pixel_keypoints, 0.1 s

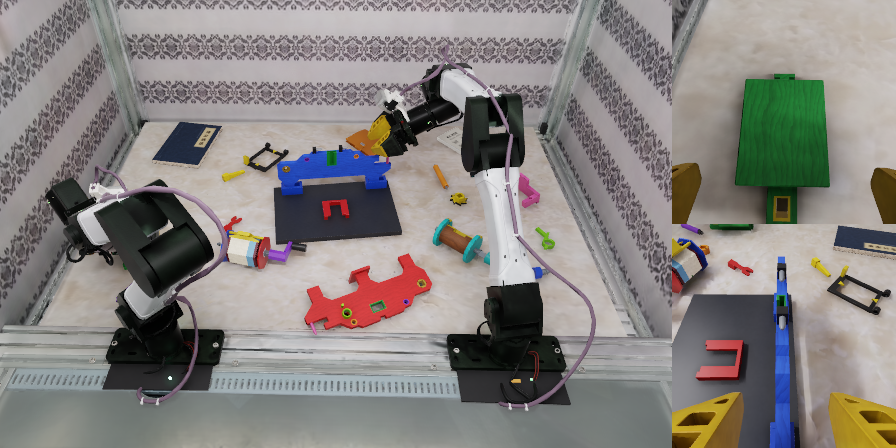R 87 -183 1186, -87 41 27, -10 -69 72, 44. L -428 29 1071, -9 5 100, 99 -8 9, 89. Camera 820, 0 -73 -69

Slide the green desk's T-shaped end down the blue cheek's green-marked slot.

R587342500540391500536366500 L270519501319517502261524501
